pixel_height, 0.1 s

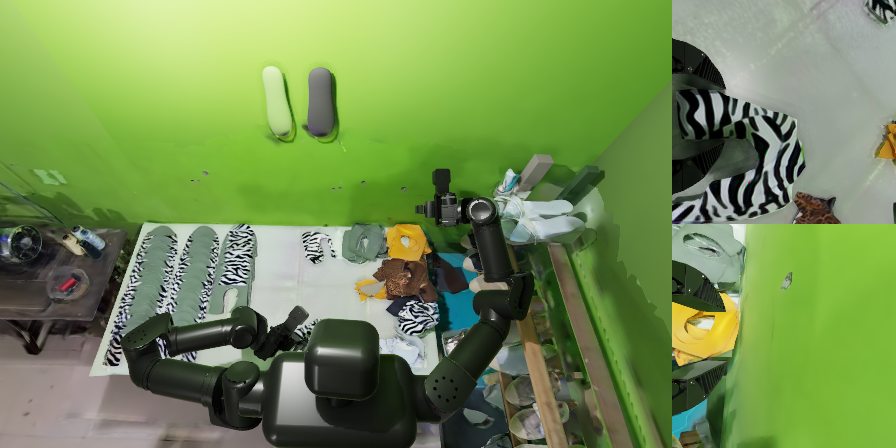R 334 1049 705, -3 83 56, 100 0 6, 52. L -118 1290 322, 30 90 31, 71 1 -70, 53. Camera 1328, 1 85 52, 100 -1 0

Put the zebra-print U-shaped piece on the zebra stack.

R427209279500500500501 L300332041500499500496
